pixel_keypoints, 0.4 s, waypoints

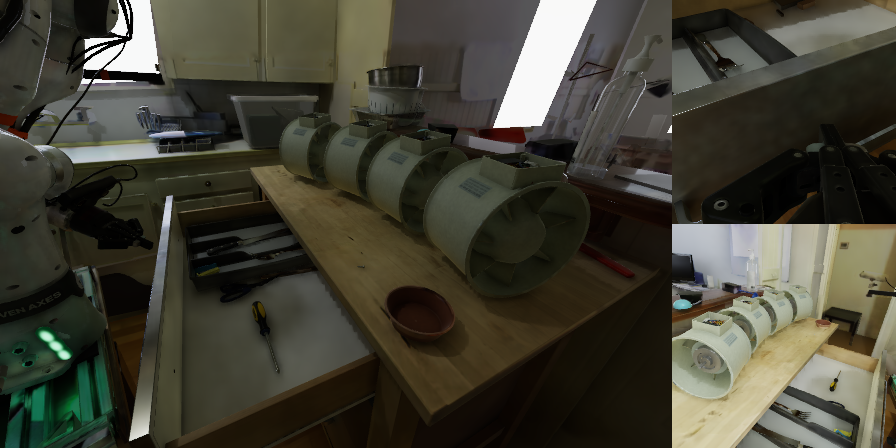R -493 54 717, 89 43 16, -6 46 -89, 0. Camera 321, 3 -89 -45

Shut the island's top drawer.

R269508520318533519311541510
